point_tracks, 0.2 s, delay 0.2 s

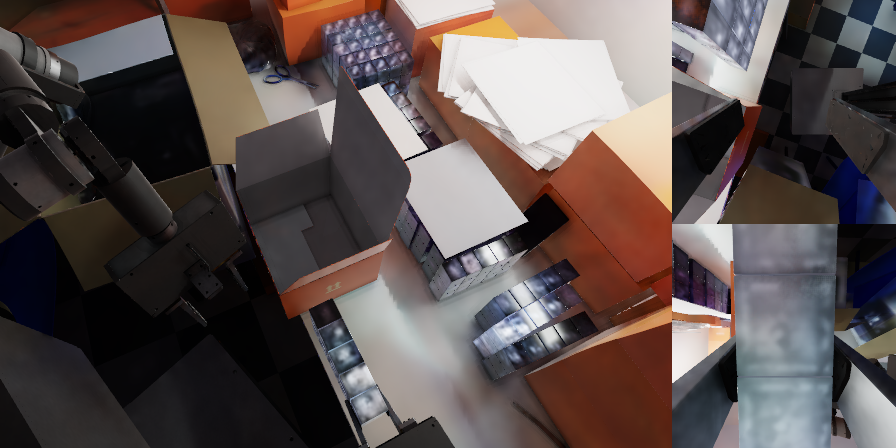R 46 281 675, -40 -57 72, -90 39 -19, 43. L -177 114 653, 25 65 72, -71 63 -32, 69. Camera 958, 0 -46 -89
0: (404.6, 478.5, 0.589)
1: (383.0, 393.3, 0.681)
2: (347.4, 412.3, 0.669)
10: (179.3, 251.4, 0.566)
11: (195.4, 319.8, 0.638)
12: (242.4, 279.6, 0.667)

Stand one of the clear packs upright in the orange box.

0: (338.6, 433.8, 0.614)
1: (297.9, 372.7, 0.696)
2: (288.2, 381.3, 0.690)
10: (179.2, 251.6, 0.566)
11: (195.2, 320.0, 0.638)
12: (242.3, 279.7, 0.667)
